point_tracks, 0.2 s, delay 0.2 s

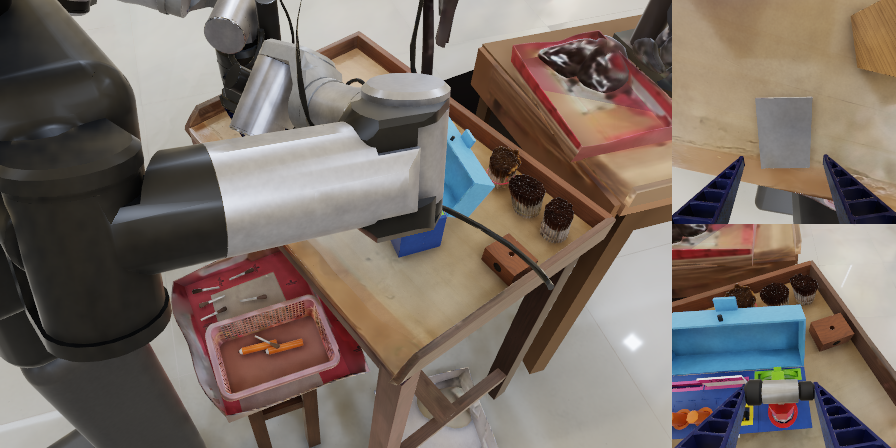R 124 -90 916, 76 21 61, 27 76 -59, 56. L -153 -165 1153, 5 57 82, 80 47 -37, 69. Camera 853, 0 -62 -79
0: (358.9, 143.1, 0.842)
1: (407.6, 149.2, 0.939)
2: (424.7, 183.6, 0.893)
10: (246.9, 93.2, 1.055)
11: (274.9, 149.1, 1.137)
12: (240.5, 130.2, 1.170)

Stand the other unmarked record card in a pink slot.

0: (350.4, 163.3, 0.866)
1: (404.8, 173.6, 0.948)
2: (412.6, 189.5, 0.927)
10: (247.1, 93.2, 1.055)
11: (275.2, 149.2, 1.136)
12: (240.5, 130.2, 1.170)
